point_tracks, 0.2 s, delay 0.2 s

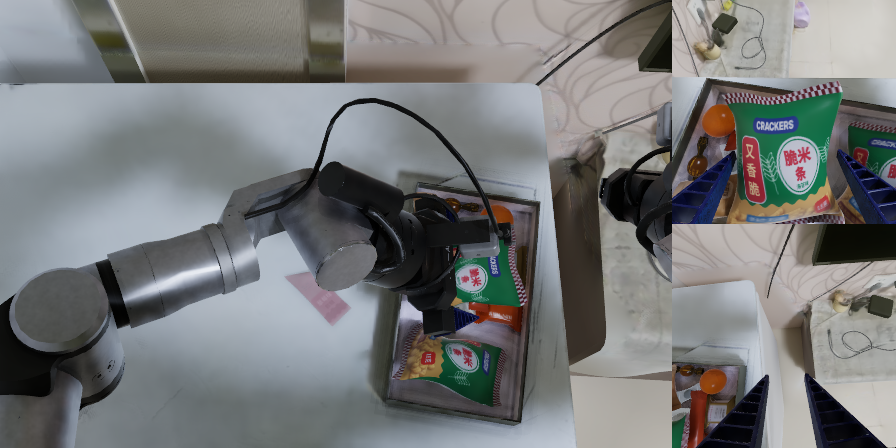R 357 -45 936, 5 -27 96, 100 9 -3, 38. L 168 66 987, 69 22 68, 3 94 -34, 103. Camera 1027, 0 -33 -94
0: (671.2, 211.6, 0.821)
1: (610.5, 184.2, 0.937)
2: (659.4, 188.3, 0.935)
10: (409.8, 257.8, 0.905)
11: (474.1, 324.2, 0.966)
12: (465.7, 230.3, 1.008)

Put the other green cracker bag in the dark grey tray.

0: (671.2, 211.7, 0.821)
1: (610.5, 184.2, 0.937)
2: (659.4, 188.4, 0.935)
10: (362.3, 256.9, 0.850)
11: (439.3, 316.2, 0.917)
12: (417.0, 218.4, 0.957)
